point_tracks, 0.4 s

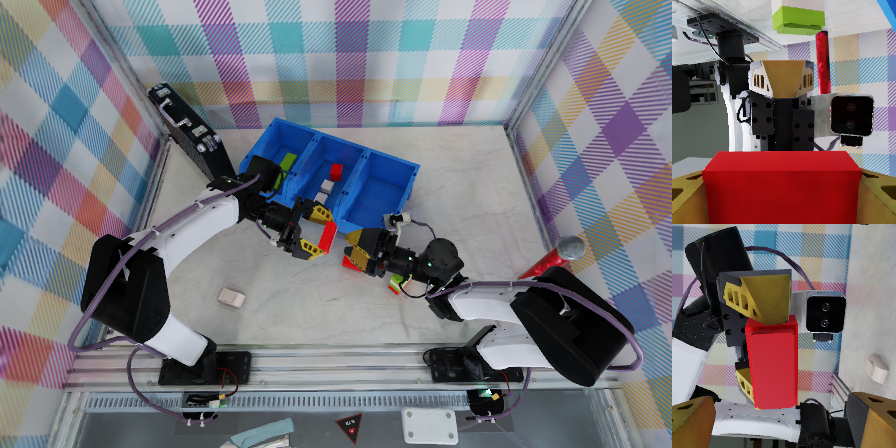R 30 45 728, -95 -30 12, -2 43 90, 70. L -23 28 730, 91 39 13, 31 -86 41, 63. Camera 852, -1 -50 -87
0: (405.3, 263.1, 0.713)
1: (351.3, 237.1, 0.687)
2: (349.0, 252.9, 0.769)
10: (272.3, 214.9, 0.714)
11: (331.5, 220.6, 0.747)
12: (318.9, 254.8, 0.713)

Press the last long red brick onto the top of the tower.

0: (393.8, 257.9, 0.711)
1: (340.2, 230.9, 0.681)
2: (337.8, 246.2, 0.763)
10: (272.2, 214.7, 0.713)
11: (328.5, 228.5, 0.737)
12: (322.1, 245.9, 0.720)
